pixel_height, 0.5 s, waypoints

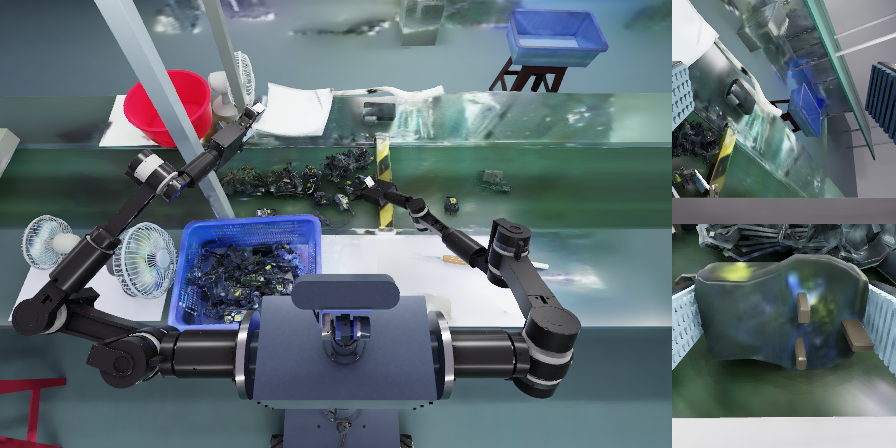R 59 1240 875, -56 53 64, 75 -1 67, 73. L -227 770 763, 35 30 88, 47 -87 11, 82. Camera 1266, -1 87 49, 100 1 0

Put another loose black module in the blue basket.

R354183039500500499493 L257119496500500499502
